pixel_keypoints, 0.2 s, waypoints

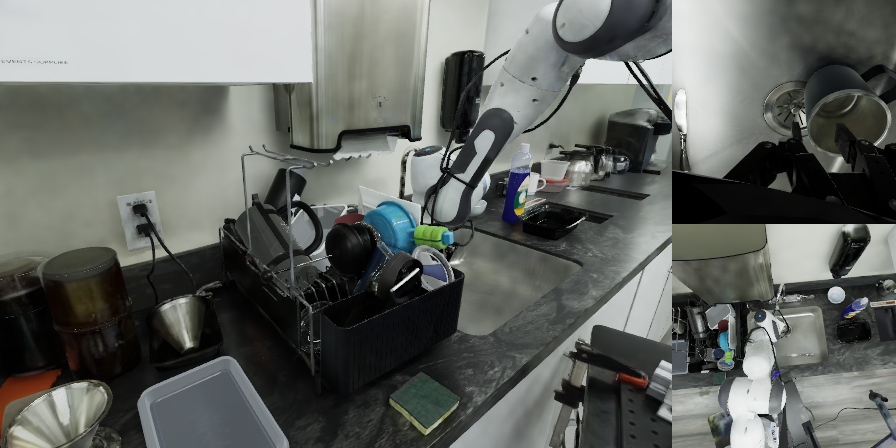R 269 123 1003, 16 86 49, -73 -23 64, 39. Camera 446, -1 -94 -35

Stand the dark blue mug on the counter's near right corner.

R596522502608581500586570505
